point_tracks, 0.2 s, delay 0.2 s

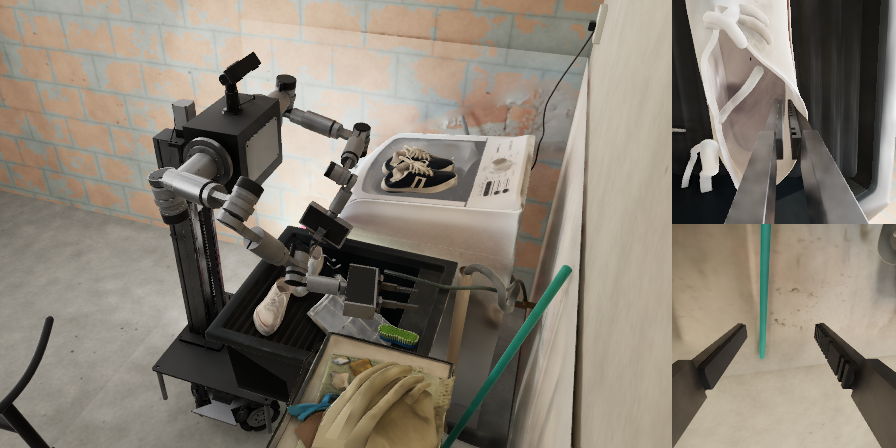R 197 192 1512, 99 16 -2, 10 -54 84, 56. L -97 107 1989, -48 78 39, -84 -54 4, 5. Camera 1223, 0 -83 -56
0: (366.6, 291.8, 1.514)
1: (413.0, 309.0, 1.480)
2: (412.9, 289.8, 1.544)
10: (324.0, 227.9, 1.942)
11: (304.0, 253.8, 1.990)
12: (310.2, 257.8, 1.989)

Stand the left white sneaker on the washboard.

0: (366.5, 291.8, 1.515)
1: (413.0, 309.0, 1.480)
2: (412.9, 289.8, 1.544)
10: (324.0, 228.5, 1.943)
11: (300.7, 252.2, 1.992)
12: (313.7, 260.6, 1.989)
